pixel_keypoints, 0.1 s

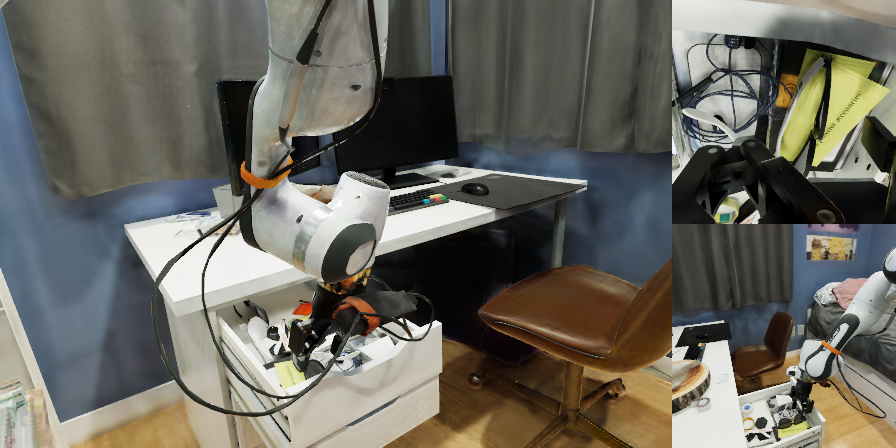R -29 239 757, -21 89 41, -76 11 -63, 66. Camera 362, -7 -96 -28

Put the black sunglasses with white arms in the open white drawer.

R498555452506636461458658442
